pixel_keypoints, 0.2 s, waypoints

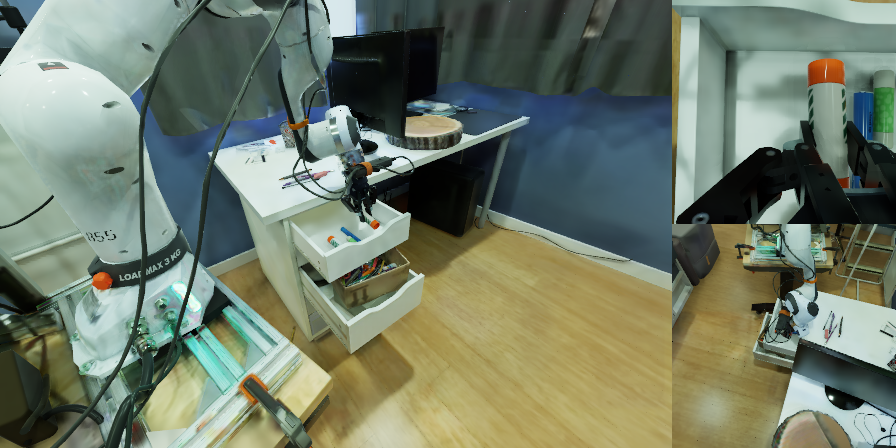R 98 -23 900, 28 92 26, -82 37 -44, 27. Camera 431, -7 -82 -57

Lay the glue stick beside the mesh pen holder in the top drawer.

R522448512534497503529500516
